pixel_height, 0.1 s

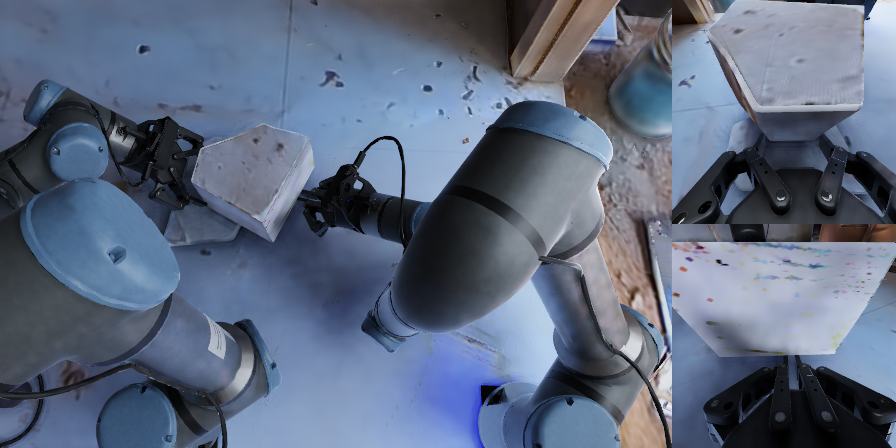R -74 941 335, -74 56 38, 46 1 89, 12. L -251 914 354, 64 75 -13, -19 -1 -98, 83. Camera 973, -1 96 29, 100 1 0

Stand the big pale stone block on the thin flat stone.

R300196035501500501501 L208184060500500500491
